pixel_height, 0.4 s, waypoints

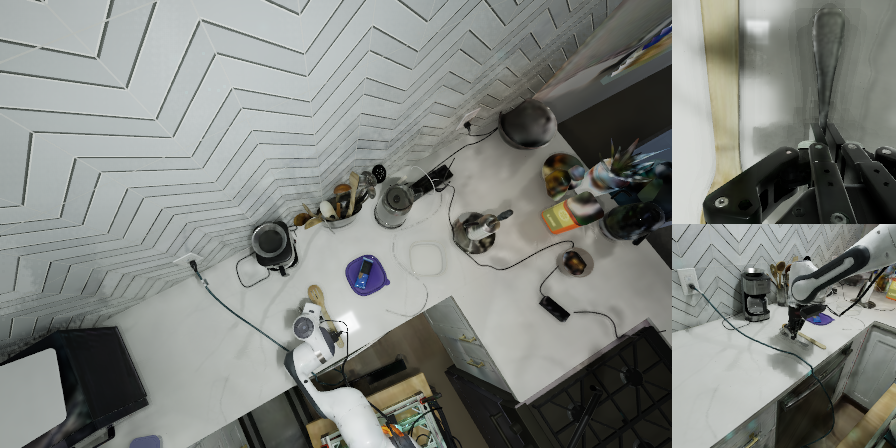R -109 1485 -72, 0 100 -4, -87 -2 -49, 7. Camera 1516, 0 97 25, 100 0 0

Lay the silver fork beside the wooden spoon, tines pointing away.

R312325018504503499497
